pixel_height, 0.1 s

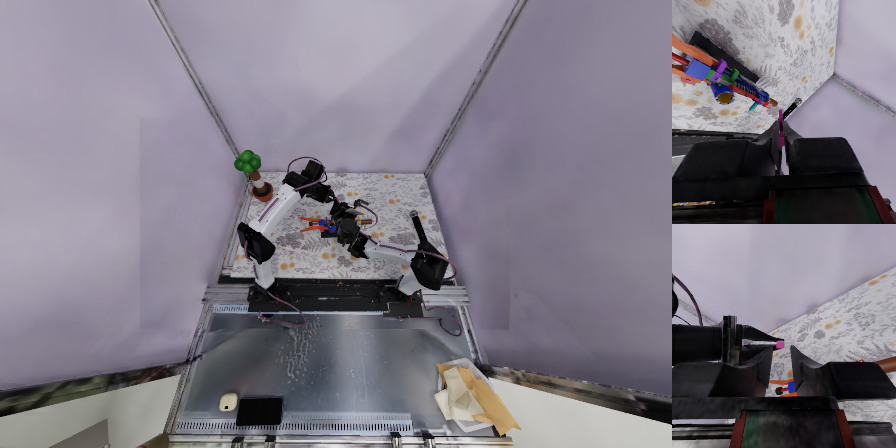R 15 695 508, 1 -5 100, 81 58 2, 31. L -15 714 549, 36 83 42, 41 -55 73, 5. Camera 972, 0 87 50, 100 0 0

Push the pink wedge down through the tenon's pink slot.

R338201275500500501499 L332198258500500500495
